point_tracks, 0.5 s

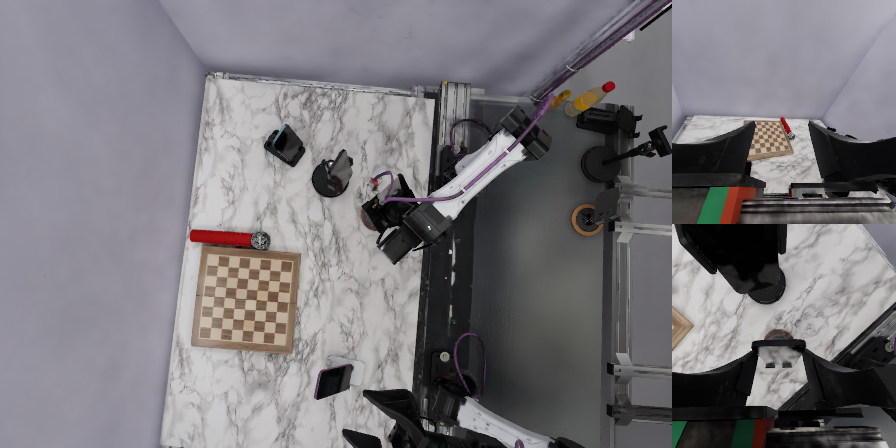R 118 -55 917, -46 -46 76, 75 -66 5, 71. L 42 339 608, -91 -33 -25, 38 -89 -25, 87. Camera 1054, 0 -8 -100
0: (409.4, 224.0, 0.825)
1: (368.1, 214.3, 0.914)
2: (394.0, 191.5, 0.919)
10: (419.0, 431.4, 0.638)
11: (372.7, 395.3, 0.595)
12: (348.0, 441.7, 0.622)

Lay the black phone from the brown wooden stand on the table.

0: (413.9, 220.4, 0.788)
1: (376.6, 206.5, 0.880)
2: (391.1, 193.3, 0.883)
10: (419.1, 431.4, 0.638)
11: (372.7, 395.3, 0.595)
12: (348.0, 441.7, 0.621)
